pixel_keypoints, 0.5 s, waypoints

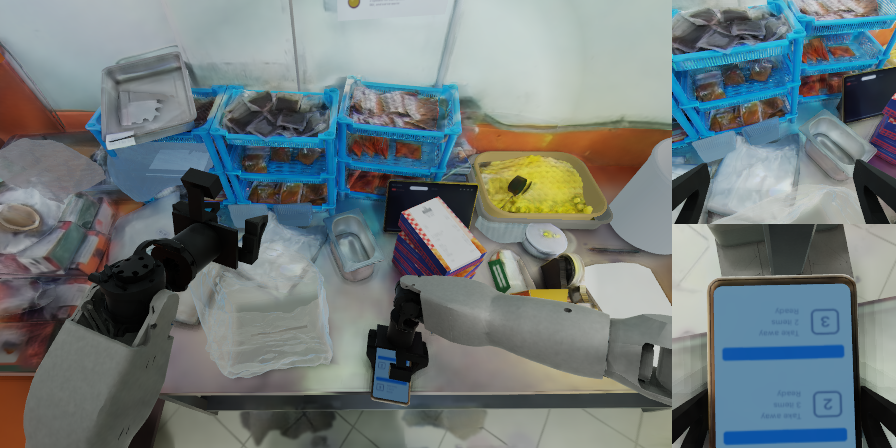R 134 336 784, -9 88 46, -98 -15 10, 89. L -161 -15 550, 31 -44 84, 94 28 -20, 89. Base. Head 0 55. Camera 849, 0 -58 -82

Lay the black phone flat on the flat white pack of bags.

R566655500579717501536705500 L355542500433500500376473500 B500500500
